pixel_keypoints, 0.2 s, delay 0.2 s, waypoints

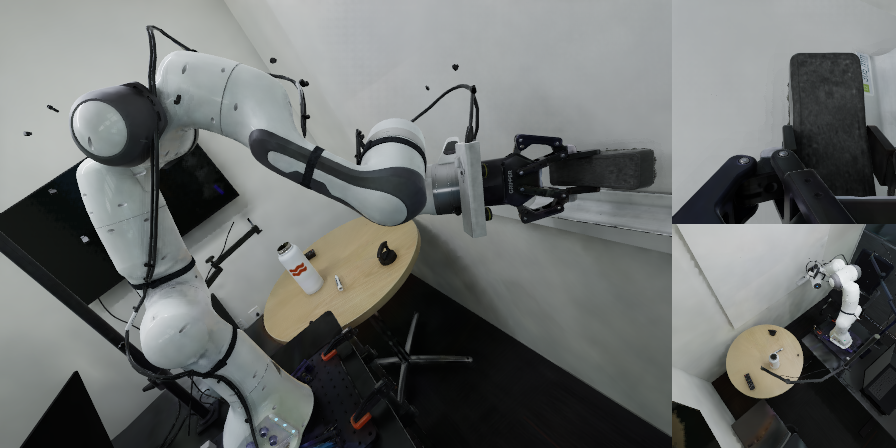R 370 -77 474, 92 -8 -39, 18 96 23, 48. Camera 647, -53 -77 -36

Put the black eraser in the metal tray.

R697438449797436465792467440
